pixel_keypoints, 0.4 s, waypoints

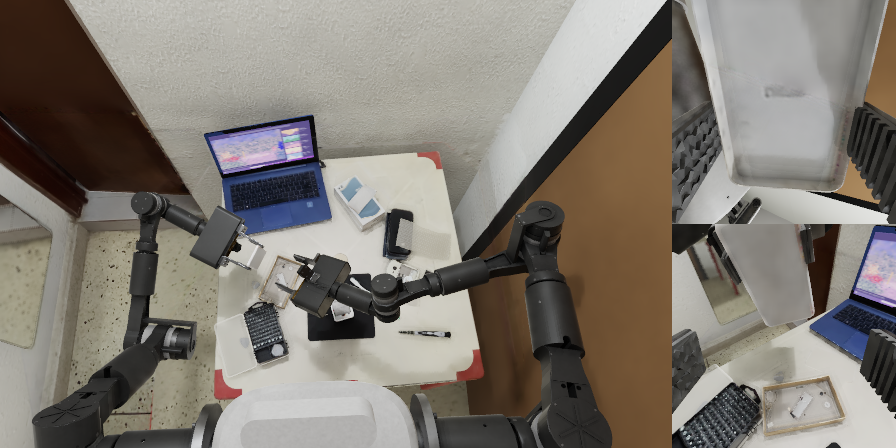R -117 123 1136, -82 -25 51, 49 -77 41, 80. L -213 81 1140, 89 45 -11, 46 -87 15, 59. Camera 1358, 0 -40 -92

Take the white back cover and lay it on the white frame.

R482587500431593484451537484 L377525493424529477411565468
